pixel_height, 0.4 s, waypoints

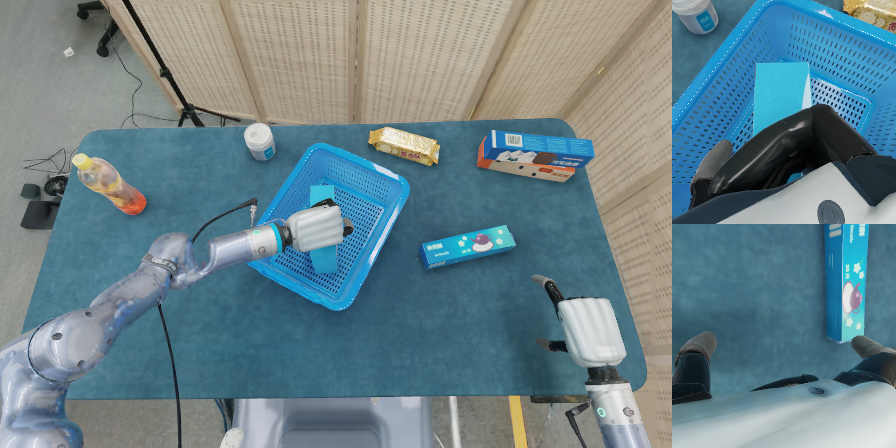R 365 694 116, -16 90 41, -11 -43 90, 105, tips 11 70 136, 4 163 140, -6 84 87, -22 83 79, -40 84 73. L -46 709 310, -1 81 59, 100 1 1, 89, tips -7 72 136, 2 153 138, 14 80 94, 26 83 71, 44 81 67. Camera 846, -2 92 39, 100 3 0

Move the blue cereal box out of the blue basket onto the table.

L323224117500500500498t500500500i500500500
